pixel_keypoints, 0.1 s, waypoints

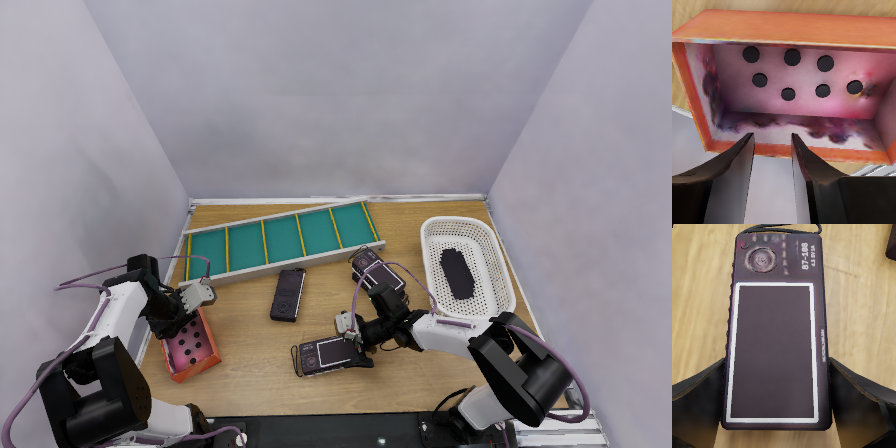R 19 330 818, -85 45 28, -22 -78 59, 76. L -428 274 819, 9 52 85, 55 68 -48, 29. Camera 887, -1 -62 -78

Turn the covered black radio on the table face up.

R547667501511718496503672487 L319648540348679532343660529
